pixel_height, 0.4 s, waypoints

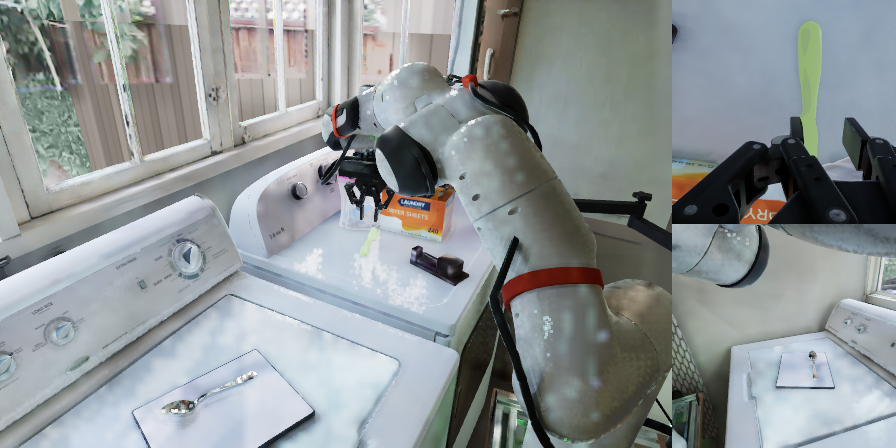R 90 519 1102, 0 100 2, -95 -1 31, 36. Camera 606, 0 44 90, 100 0 0

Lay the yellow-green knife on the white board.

R369218081497496499501
